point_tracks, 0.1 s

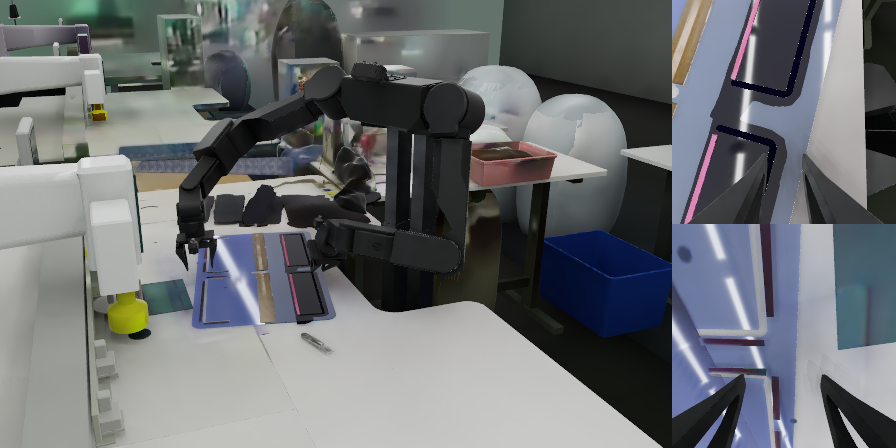R -385 116 1912, 7 94 34, -99 11 -11, 65. L -51 124 1915, -31 64 71, 91 -2 42, 30. Base. Camera 794, 0 -94 -34
0: (193.7, 225.2, 1.871)
1: (214.8, 263.3, 1.917)
2: (184.3, 266.8, 1.907)
10: (330.9, 241.5, 1.830)
11: (326.1, 267.4, 1.926)
12: (309.7, 268.2, 1.905)
base: (0.000, 0.000, 0.000)

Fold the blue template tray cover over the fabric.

0: (194.1, 226.9, 1.873)
1: (215.6, 264.8, 1.918)
2: (184.6, 268.5, 1.909)
10: (331.3, 242.5, 1.832)
11: (326.4, 268.1, 1.927)
12: (310.0, 268.9, 1.906)
